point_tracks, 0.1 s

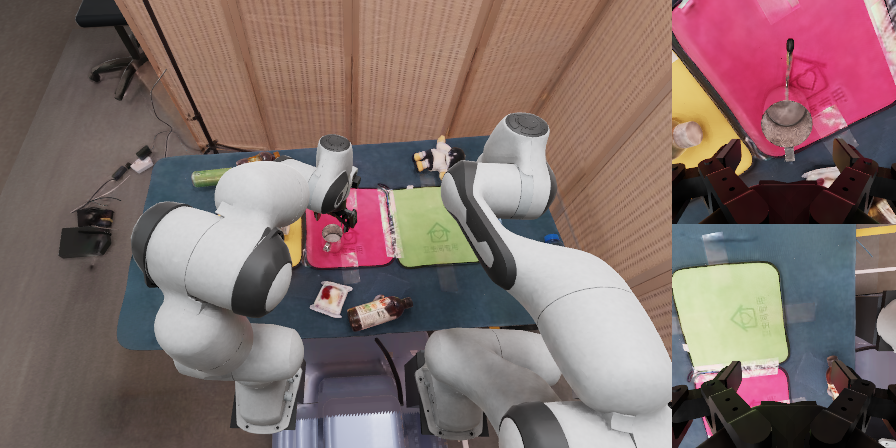R 323 -14 914, 1 47 88, -4 88 -47, 85. L -12 -2 1111, -3 55 83, 89 39 -23, 85. Camera 1117, -2 -47 -88
0: (484.6, 191.4, 0.808)
1: (465.4, 199.8, 0.939)
2: (470.6, 237.4, 0.890)
10: (332.9, 198.8, 1.012)
11: (347.8, 230.4, 1.099)
12: (316.4, 216.6, 1.123)

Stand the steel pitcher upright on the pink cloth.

done
